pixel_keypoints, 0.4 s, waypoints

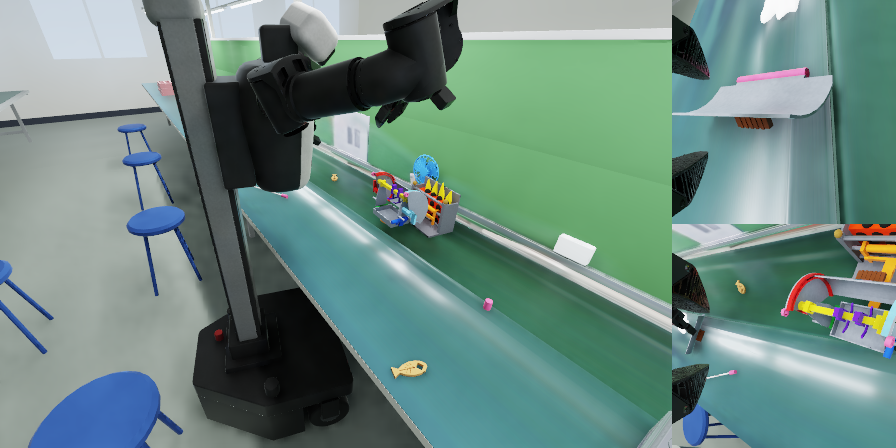R 152 -319 970, -30 43 85, -74 46 -49, 45. L -299 -352 1674, -59 59 56, 29 80 -53, 63. Camera 647, 0 -86 -51

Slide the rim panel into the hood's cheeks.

R566305500556344502540355497 L457381503446409510445401495
